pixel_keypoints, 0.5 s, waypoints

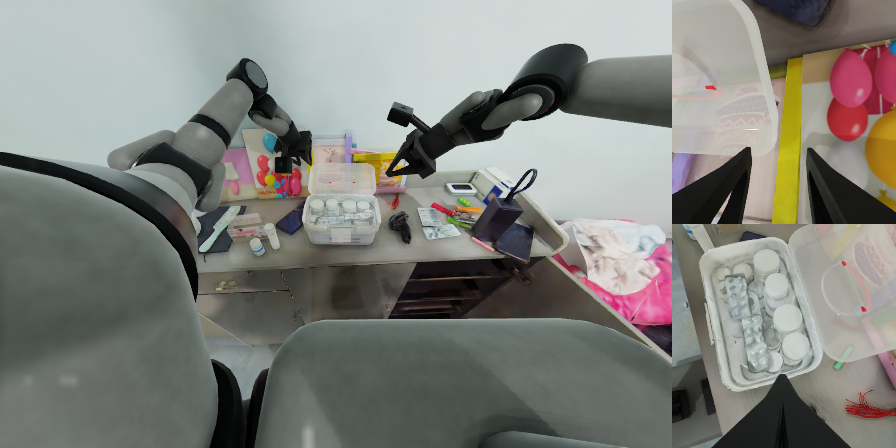R 130 -122 446, -61 36 71, 31 -72 63, 0. L -102 -200 608, 25 39 89, -95 -6 29, 37. Base. Camera 452, -2 -69 -72

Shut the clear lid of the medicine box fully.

R605372500554427500555420500 L458381571468421554481420559 B500500500
